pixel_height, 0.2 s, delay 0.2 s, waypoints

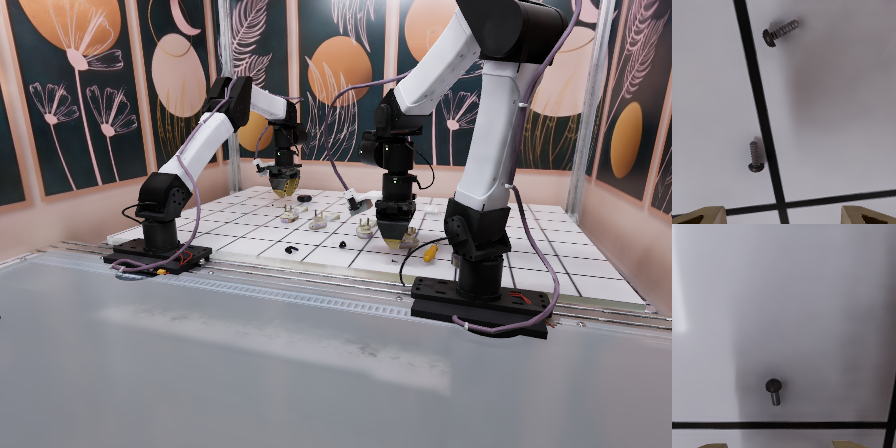R 118 250 739, 1 100 0, 31 0 95, 28. L -156 250 1200, 0 100 -1, 45 0 89, 29. Camera 295, 0 28 96, 100 0 0

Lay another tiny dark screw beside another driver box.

R394248030502493501501 L288191054508495496499
